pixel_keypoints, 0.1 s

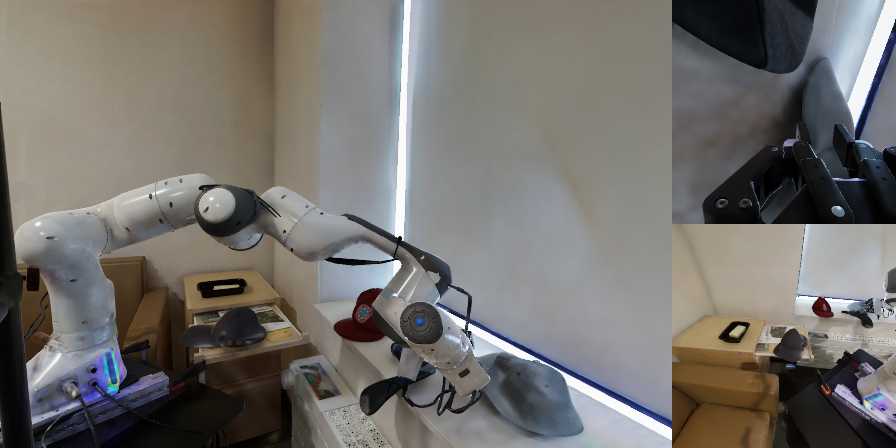R 315 341 781, 51 52 68, 33 -85 40, 30. Camera 521, 2 -99 -12

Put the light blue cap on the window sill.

R616692506625730504630703501
